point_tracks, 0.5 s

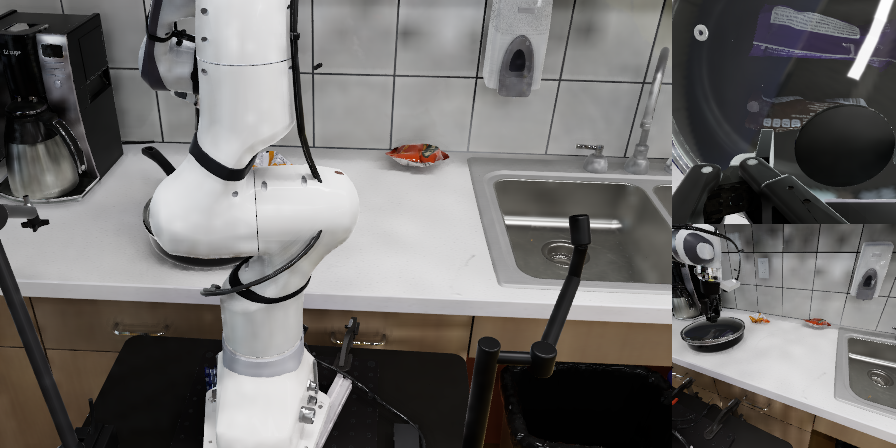R -252 -78 1349, -16 86 48, 31 51 -80, 75. Camera 950, 1 -85 -52
0: (214.2, 129.6, 1.291)
1: (206.2, 174.6, 1.388)
2: (213.9, 196.6, 1.311)

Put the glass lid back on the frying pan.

0: (208.1, 105.6, 1.261)
1: (203.9, 152.5, 1.364)
2: (212.6, 175.9, 1.277)
